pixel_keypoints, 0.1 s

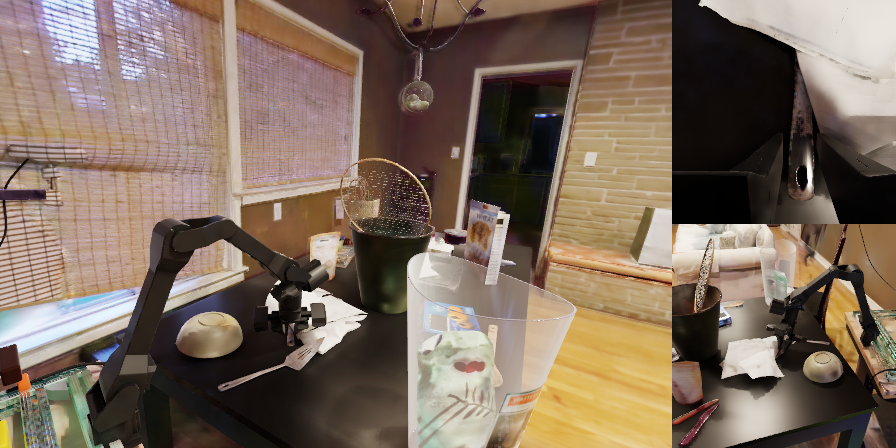R -127 294 891, -10 75 65, 98 -2 18, 23. Camera 516, 3 -97 -23

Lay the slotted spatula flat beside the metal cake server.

R454624507445663506464661508
